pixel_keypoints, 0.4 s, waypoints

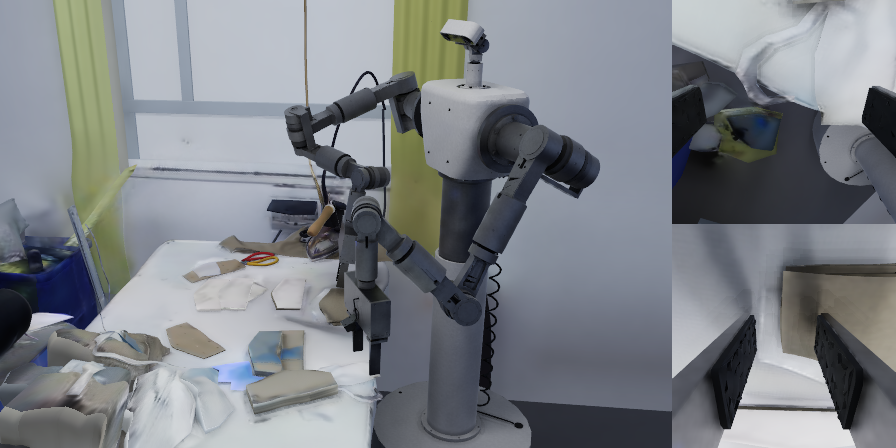R 14 165 1982, -17 93 33, 2 34 -94, 32. L 66 292 1486, 1 94 34, -31 -32 89, 94. Camera 872, 0 -94 -34

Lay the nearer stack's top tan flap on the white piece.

R512533502505583502505594502 L531626501522680501540719501
